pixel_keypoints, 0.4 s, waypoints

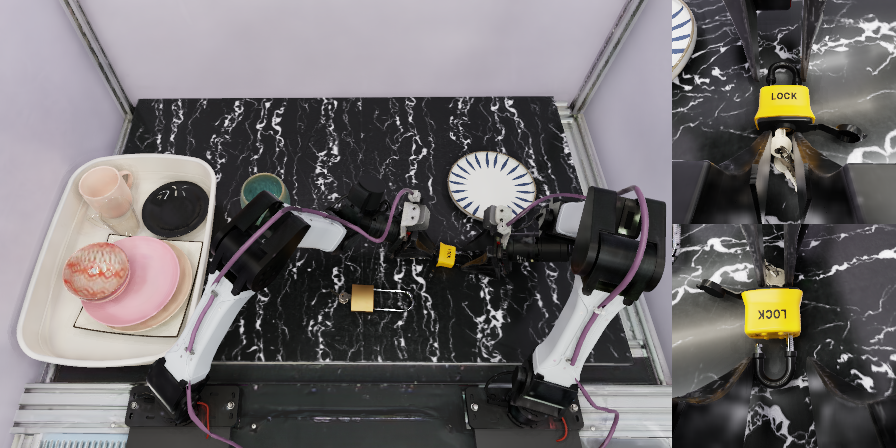R 279 68 1052, -89 3 45, 22 -85 49, 44. L 198 52 1052, 95 28 10, -21 86 -47, 20. Camera 962, -2 -51 -86

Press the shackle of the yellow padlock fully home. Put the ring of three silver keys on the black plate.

R691551498630559510631547490 L540513500593543504593530495
